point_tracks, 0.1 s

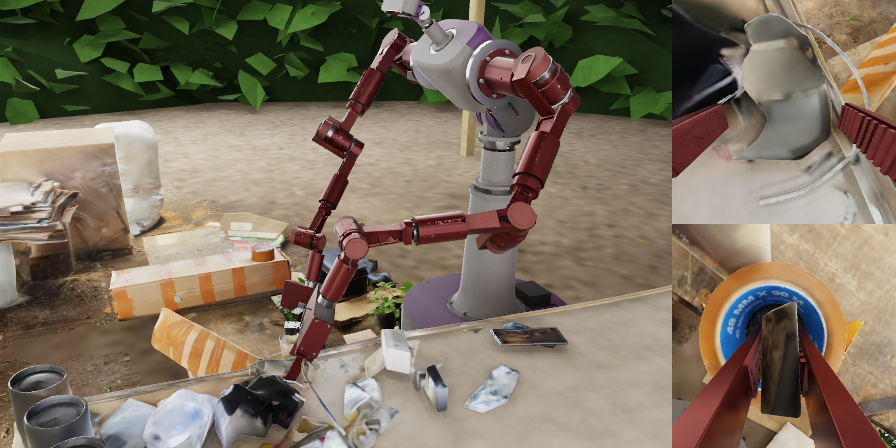R -112 345 2007, -21 98 3, -83 -20 52, 19. L -89 295 1390, -43 84 32, 4 -34 94, 91. Camera 1058, 0 -94 -34
0: (307.6, 298.5, 2.003)
1: (304.5, 338.4, 1.997)
2: (294.4, 334.8, 2.017)
10: (318.0, 318.0, 1.351)
11: (296.6, 349.5, 1.442)
12: (291.5, 377.7, 1.337)

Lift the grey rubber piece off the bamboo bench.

0: (307.7, 298.3, 2.002)
1: (304.0, 338.0, 1.996)
2: (295.5, 335.0, 2.014)
10: (318.0, 318.1, 1.351)
11: (296.6, 349.5, 1.442)
12: (291.5, 377.9, 1.337)
